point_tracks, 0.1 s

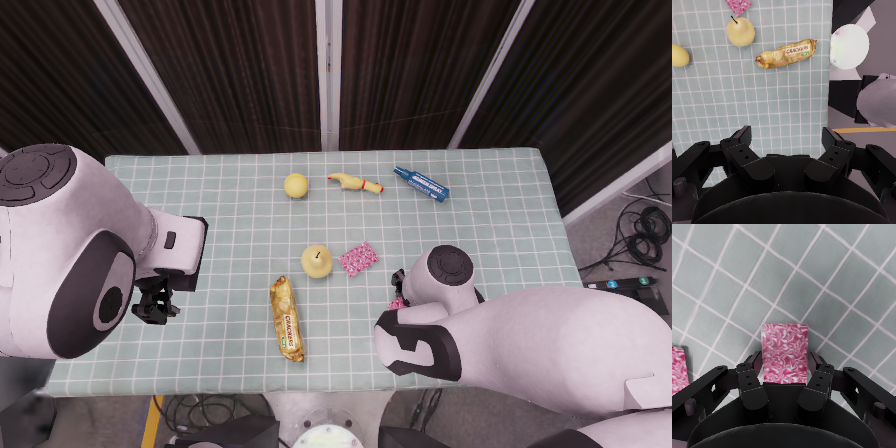R 169 187 883, -1 38 92, 57 76 -31, 58. L -249 91 607, -1 41 91, -5 91 -41, 85. Camera 901, 0 -39 -92
0: (420.6, 293.8, 0.772)
1: (398.9, 291.2, 0.895)
2: (420.1, 319.0, 0.871)
10: (145.4, 256.7, 0.498)
11: (171.6, 315.0, 0.586)
12: (186.0, 250.6, 0.629)

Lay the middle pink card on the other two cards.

0: (421.1, 293.7, 0.772)
1: (399.9, 292.3, 0.894)
2: (420.1, 318.7, 0.871)
